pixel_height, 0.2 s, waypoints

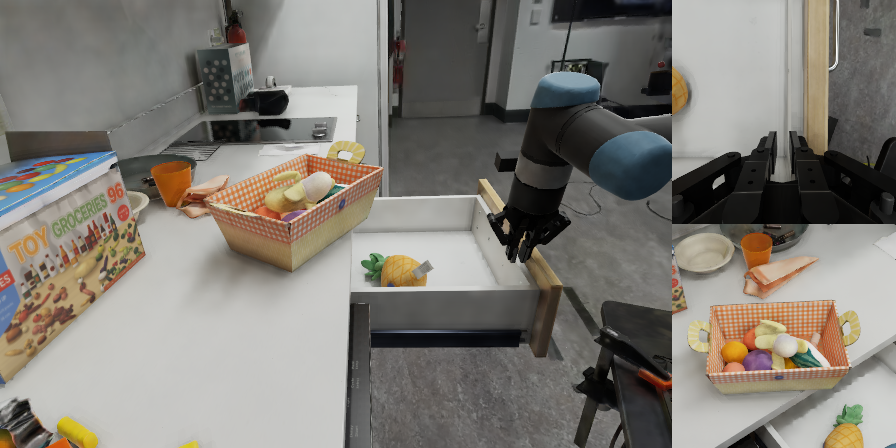R 300 395 642, 1 98 20, 100 0 -3, 13. Camera 557, -2 45 89, 100 4 0

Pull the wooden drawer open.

R518251164500500500501
